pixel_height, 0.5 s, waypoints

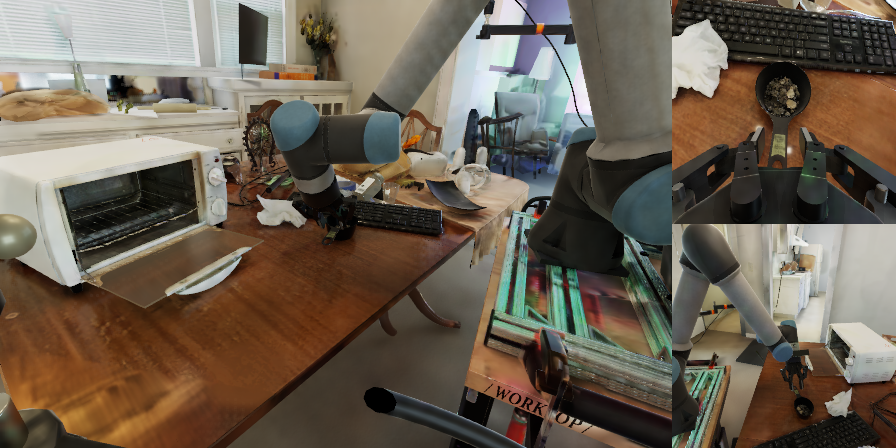R 4 303 685, 23 80 55, 97 -11 -24, 38. Camera 374, 2 41 91, 100 -4 0

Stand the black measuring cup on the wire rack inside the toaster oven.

R329223073515509509500
